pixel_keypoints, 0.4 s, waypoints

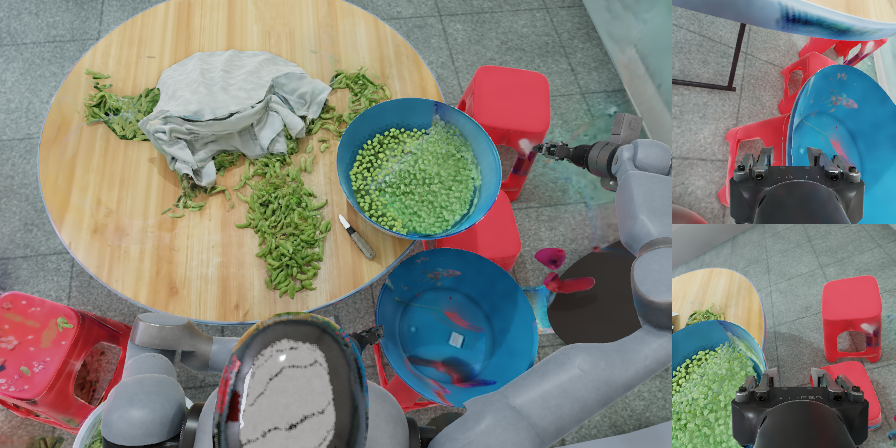R 493 -175 1212, -25 -23 94, 95 15 29, 45. L 102 282 1362, 41 -7 91, 85 -34 -41, 45. Camera 1206, 2 -44 -90

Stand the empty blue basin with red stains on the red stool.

R741398500694386499718394501 L518683471548658471523669474
